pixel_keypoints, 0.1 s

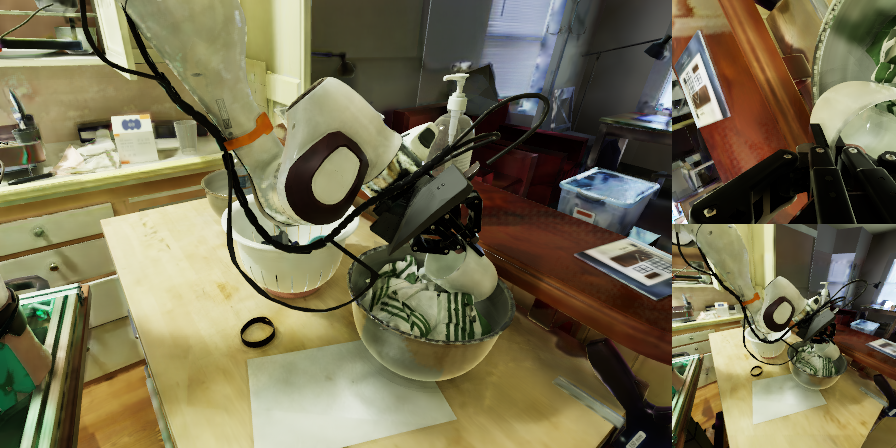R 214 41 589, 73 58 35, -68 61 41, 7. Camera 494, 4 -88 -47

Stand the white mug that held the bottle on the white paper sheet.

R587471499642535501631546497
